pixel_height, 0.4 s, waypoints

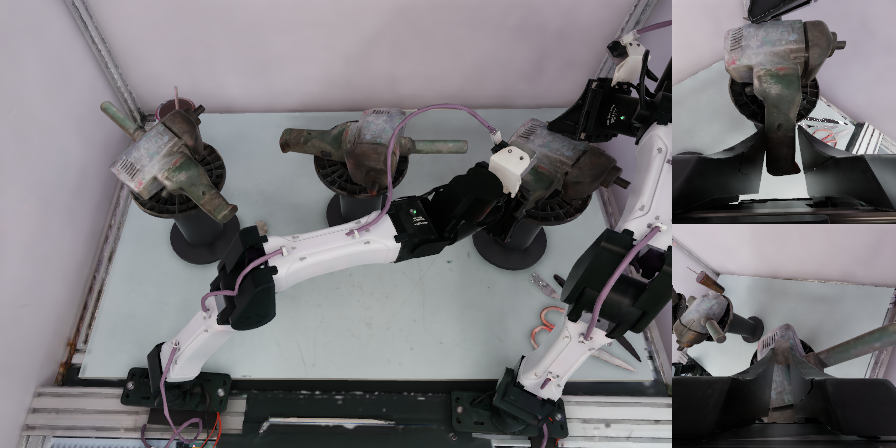R 367 658 602, -49 46 74, 87 37 34, 24. L 270 720 473, 76 31 57, 63 -12 -77, 47. Camera 967, -3 85 52, 100 4 0

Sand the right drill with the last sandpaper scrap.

R555124299496499501476 L508204247499499501454
